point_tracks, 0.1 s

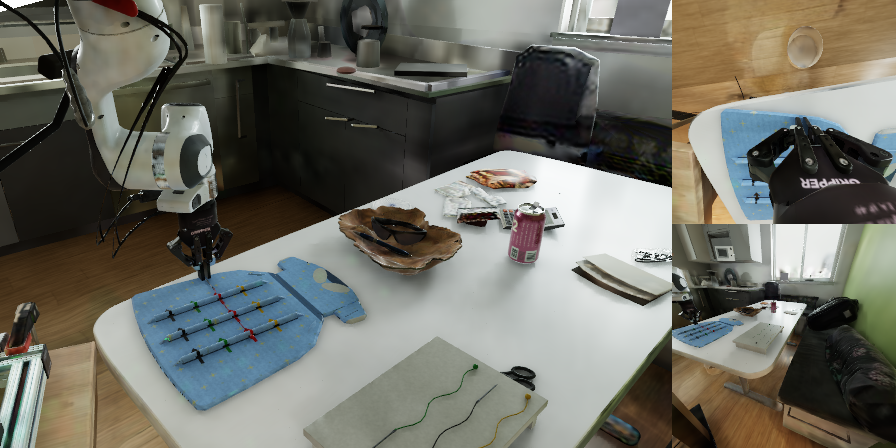R -270 100 1056, -1 90 43, 83 -23 51, 10. Camera 572, 0 -90 -44
0: (198.1, 219.9, 1.004)
1: (197.3, 274.8, 1.049)
2: (211.2, 270.7, 1.064)

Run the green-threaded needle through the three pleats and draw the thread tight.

0: (195.7, 205.2, 0.986)
1: (193.1, 262.5, 1.028)
2: (211.8, 257.1, 1.048)
